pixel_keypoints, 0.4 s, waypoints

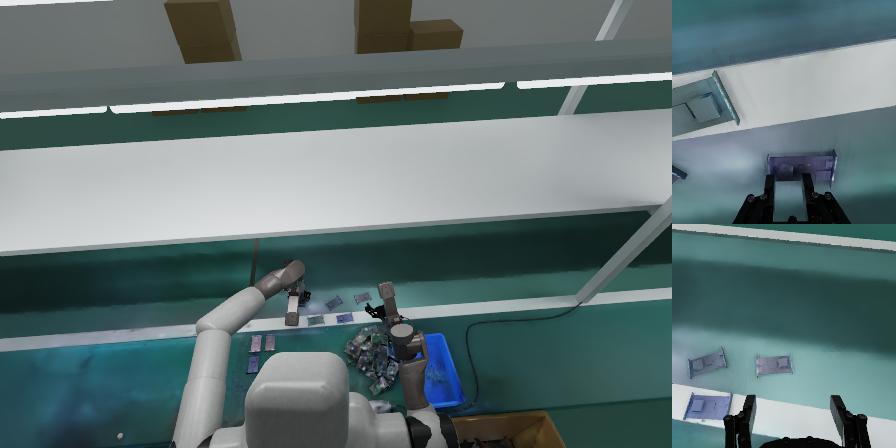R 156 291 1191, -17 -19 97, 97 -19 13, 70. L -144 312 1332, 1 55 84, -100 -4 4, 25. Camera 1201, -3 -68 -73

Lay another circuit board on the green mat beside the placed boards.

L462599505463615504467615505
